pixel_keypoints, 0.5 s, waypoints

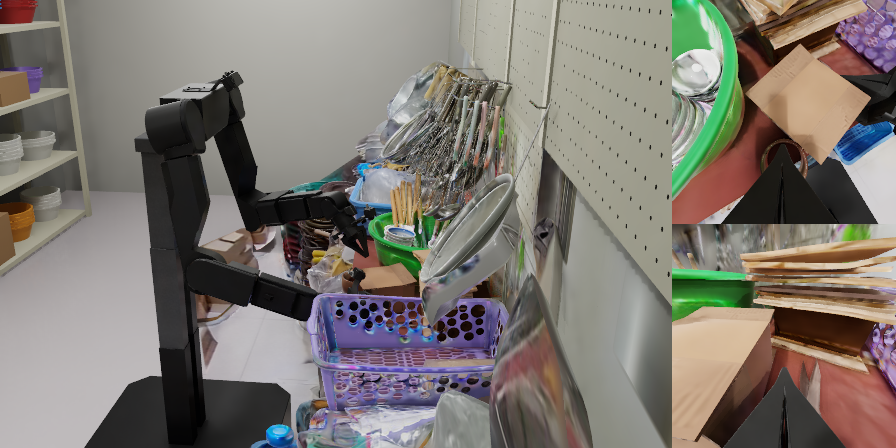R 129 213 1759, 93 -1 36, 34 32 -88, 0. L 83 84 1899, 53 85 -6, -55 29 -78, 0. Camera 853, 0 -94 -34

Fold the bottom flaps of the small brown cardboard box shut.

R510620505550614505553619505 L507507506526561506530558506
